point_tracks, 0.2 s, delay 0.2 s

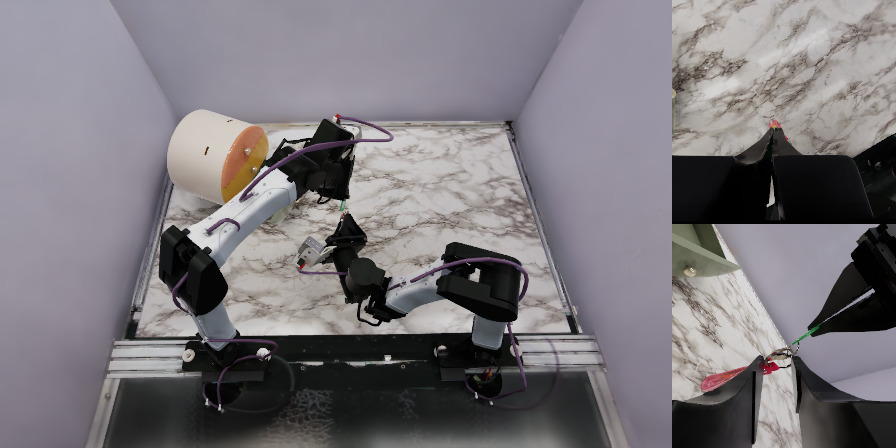R 17 -5 889, -34 -84 42, 45 -54 -71, 30. L 21 -77 874, 40 -6 91, 90 24 -38, 2. Camera 954, 0 -50 -87
0: (361.4, 266.4, 0.838)
1: (338.2, 227.6, 0.906)
2: (347.8, 216.3, 0.871)
10: (322.7, 190.3, 0.765)
11: (349.1, 192.2, 0.870)
12: (340.5, 190.3, 0.878)

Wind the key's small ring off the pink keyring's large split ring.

0: (358.6, 266.8, 0.836)
1: (338.3, 225.2, 0.899)
2: (346.2, 217.0, 0.871)
10: (324.7, 190.5, 0.757)
11: (352.2, 192.0, 0.861)
12: (344.6, 190.0, 0.869)
